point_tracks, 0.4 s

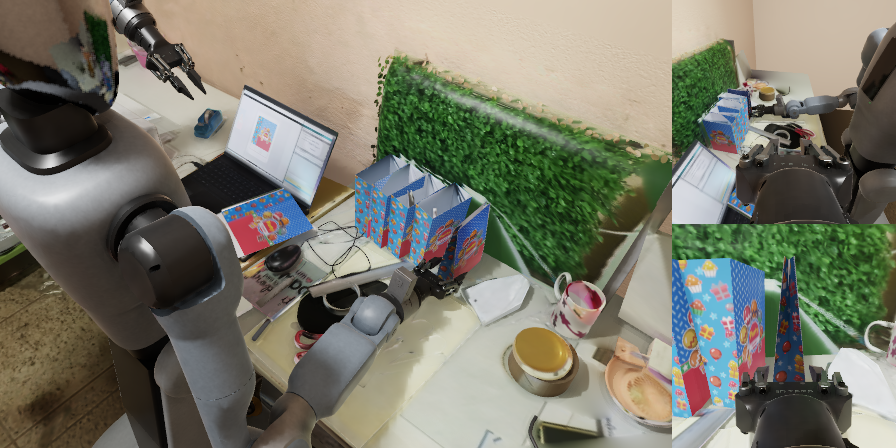R 281 101 1174, 70 -31 64, 69 52 -51, 62. L -294 -277 1038, 65 76 -4, -63 52 -58, 32. Camera 957, 0 -70 -72
0: (424.3, 285.8, 1.097)
1: (440.0, 256.8, 1.195)
2: (468.0, 276.2, 1.153)
10: (160.3, 50.6, 1.043)
11: (186.7, 97.4, 1.023)
12: (206.2, 88.5, 1.053)

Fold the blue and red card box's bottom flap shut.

0: (420.1, 288.4, 1.088)
1: (436.1, 258.8, 1.186)
2: (464.5, 278.6, 1.144)
10: (160.3, 50.6, 1.042)
11: (186.6, 97.4, 1.023)
12: (206.3, 88.5, 1.053)
